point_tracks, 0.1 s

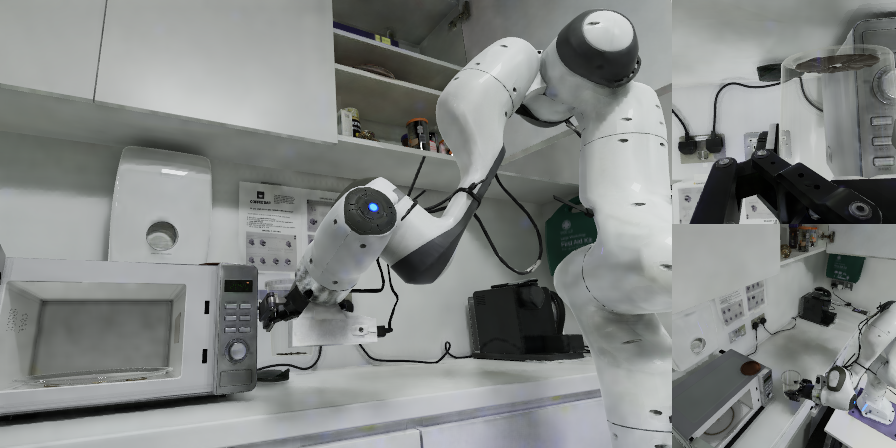R -82 187 722, -37 60 71, -91 -9 -40, 84. Camera 119, -4 -97 26
0: (312.7, 295.3, 0.637)
1: (317.7, 326.3, 0.743)
2: (263.1, 327.1, 0.701)

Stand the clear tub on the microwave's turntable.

0: (313.6, 292.3, 0.621)
1: (307.2, 322.6, 0.721)
2: (273.4, 323.6, 0.694)
